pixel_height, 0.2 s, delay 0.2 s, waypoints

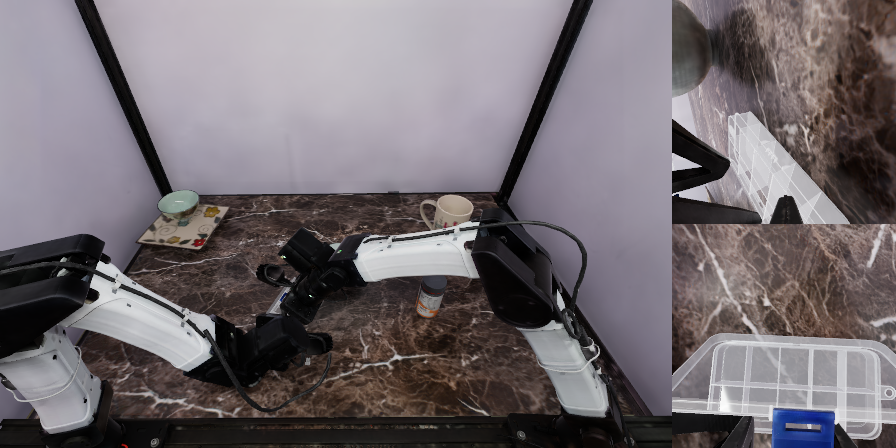R -104 603 421, -50 84 20, 37 0 93, 42. L -113 624 386, 18 61 77, -5 79 -61, 0. Camera 655, -1 65 76, 100 1 0

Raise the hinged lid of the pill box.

R287307046501501500499 L284331023497501504500
